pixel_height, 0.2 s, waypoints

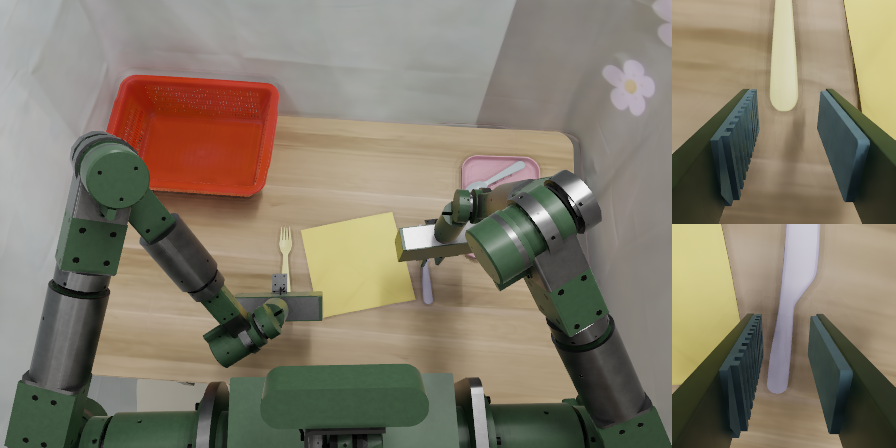R 191 1119 345, -2 100 1, 99 2 13, 25. L -96 1122 265, 0 94 34, 100 -1 2, 33. Camera 1176, 0 94 35, 100 0 0

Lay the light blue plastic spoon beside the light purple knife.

R430251059500485501499 L284299054500500500499
